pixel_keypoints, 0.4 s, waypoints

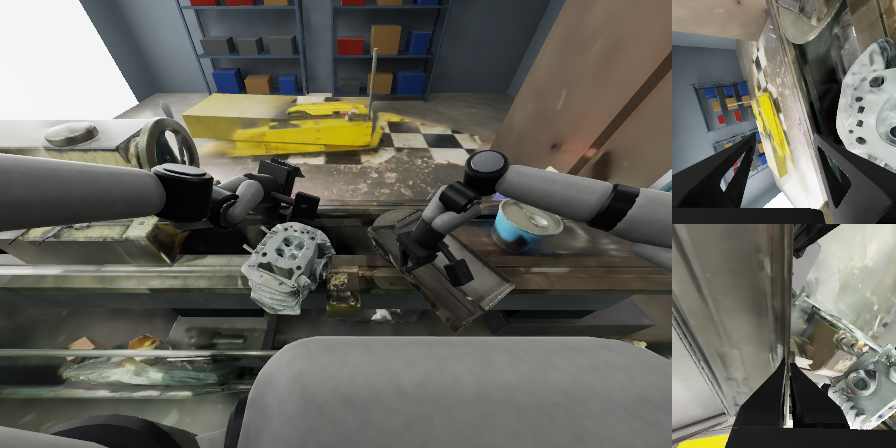R 158 103 519, -26 77 59, -83 13 -54, 4. L -90 -72 505, 42 -11 90, -29 93 25, 70. Base. Camera 518, 0 -70 -72

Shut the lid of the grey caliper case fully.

R601483543568541512563541518 L421450500455482502465420498 B500500500
